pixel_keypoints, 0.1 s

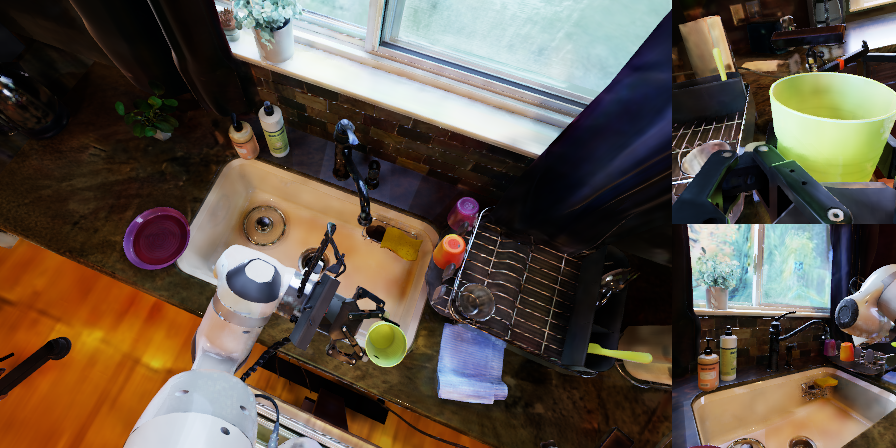R 99 227 628, 88 47 4, -46 88 -10, 69. Camera 912, 1 -33 -94

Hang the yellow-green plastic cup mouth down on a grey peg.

R499627507559653499548685516
